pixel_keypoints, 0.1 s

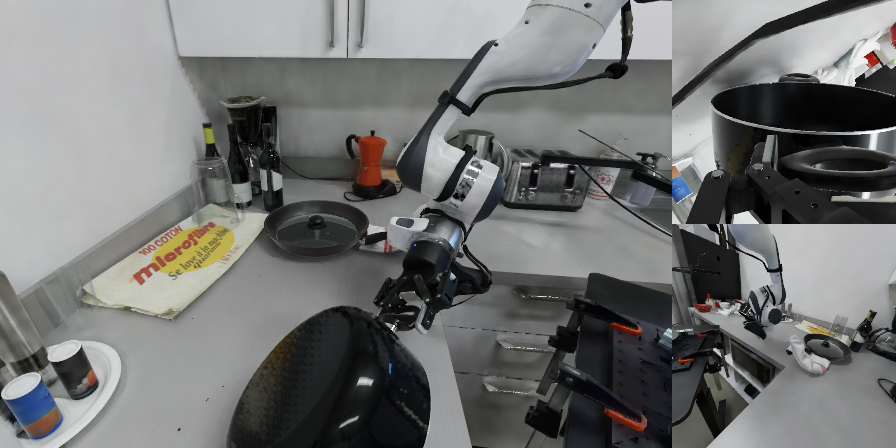R 91 160 486, -48 67 -57, 58 -24 -78, 84. Camera 492, 1 -89 -45

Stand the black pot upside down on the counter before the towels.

R583579477543675454580689534
